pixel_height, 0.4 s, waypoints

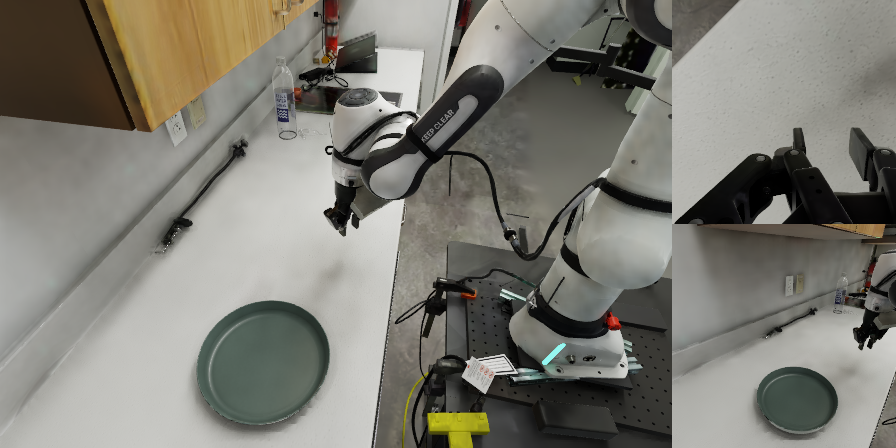R 31 590 655, -2 99 11, -78 6 -63, 37. Camera 870, 0 66 75, 100 0 0

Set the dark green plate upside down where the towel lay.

R345241282508485498499
